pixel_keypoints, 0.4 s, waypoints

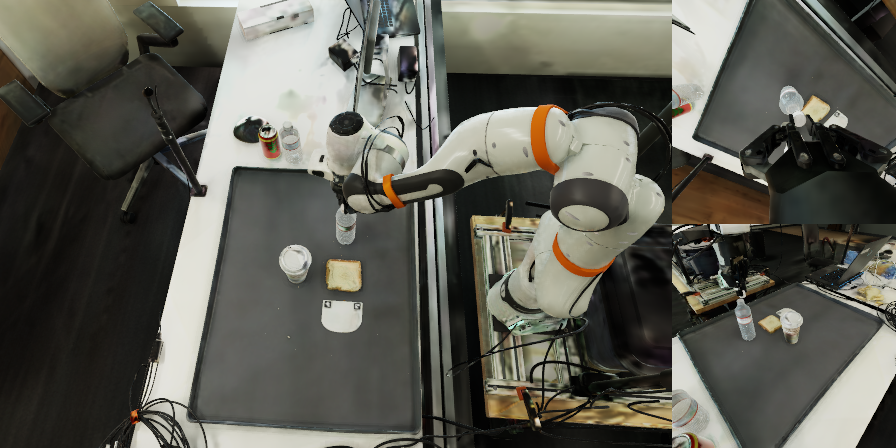R 25 -49 1191, 1 45 89, 52 76 -39, 26. Camera 1272, -1 -45 -89

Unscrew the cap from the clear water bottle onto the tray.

R511401549510430543512445546
